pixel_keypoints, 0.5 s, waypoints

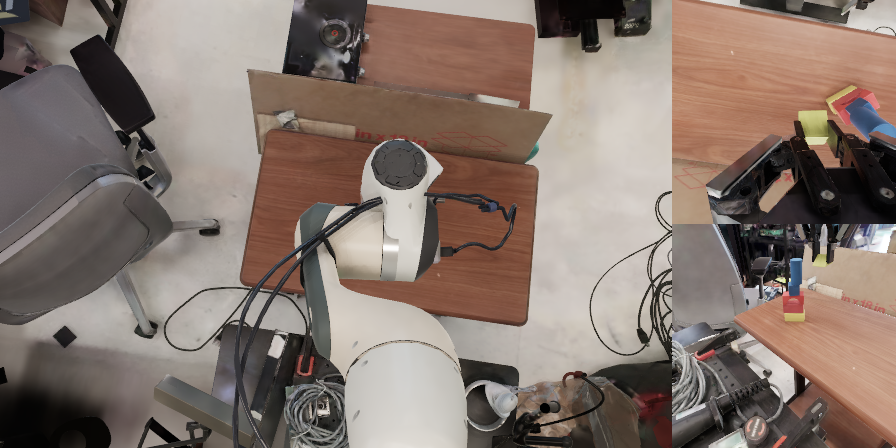R 83 -6 1068, 1 20 98, -100 3 1, 29. Camera 1239, 0 -21 -98

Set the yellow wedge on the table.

R582502617577523604569516605
